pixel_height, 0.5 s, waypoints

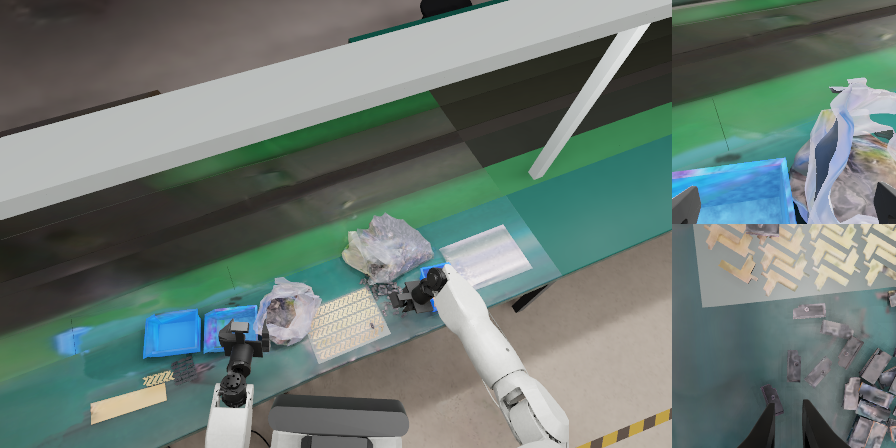R 237 1386 475, -39 92 -11, -28 0 96, 14. L -231 1256 384, 3 38 92, 100 1 -3, 89. Camera 1430, 1 87 49, 100 -1 0

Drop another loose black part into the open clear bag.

R396312011500504500501 L249323177500500500499
